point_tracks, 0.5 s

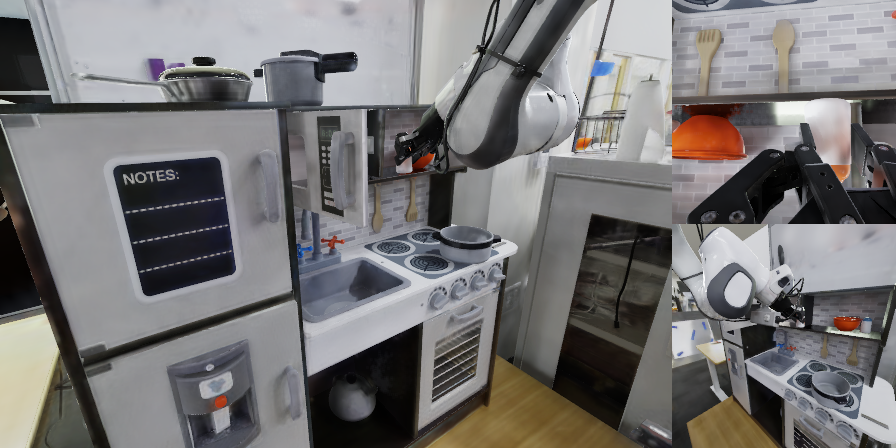R 153 -142 706, -31 31 90, -91 17 -37, 32. Camera 342, -4 -95 -30
0: (439.6, 126.7, 0.598)
1: (416.4, 157.5, 0.716)
2: (396.6, 159.8, 0.697)

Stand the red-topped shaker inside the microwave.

0: (411.2, 125.1, 0.575)
1: (377.4, 157.6, 0.681)
2: (370.0, 158.5, 0.670)
